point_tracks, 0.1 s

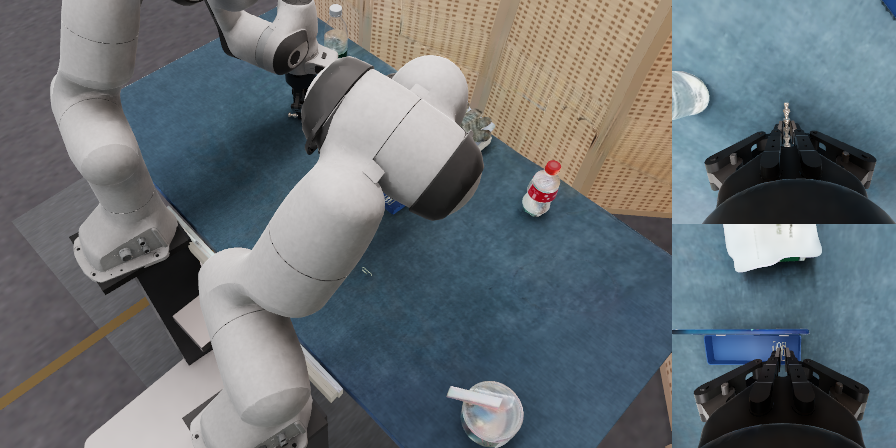R 129 -77 1292, 5 54 84, 65 62 -43, 7. L -85 -289 1465, 0 57 82, -19 81 -56, 11. Camera 1064, 0 -57 -82
0: (395.1, 156.4, 1.191)
1: (388.8, 186.5, 1.298)
2: (397.0, 193.5, 1.286)
10: (300.7, 75.1, 1.366)
11: (301.5, 116.0, 1.456)
12: (304.2, 107.5, 1.473)

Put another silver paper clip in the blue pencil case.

0: (394.2, 159.9, 1.199)
1: (389.0, 189.8, 1.306)
2: (395.7, 195.5, 1.296)
10: (300.7, 75.1, 1.366)
11: (301.9, 114.5, 1.459)
12: (303.7, 109.0, 1.470)
